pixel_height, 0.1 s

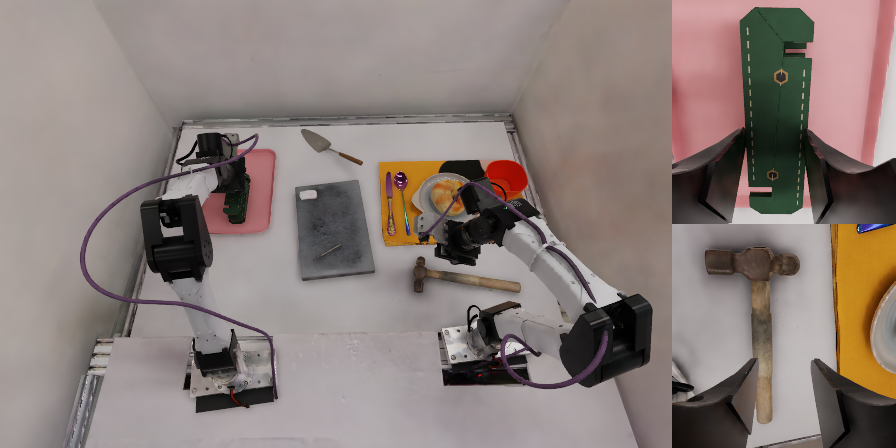R 272 827 380, -32 93 16, 13 -12 98, 43. L -313 881 615, -2 83 56, 100 1 2, 48. Camera 954, -2 87 49, 100 2 0

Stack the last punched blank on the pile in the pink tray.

R453252128500500500501 L234186077503499500483
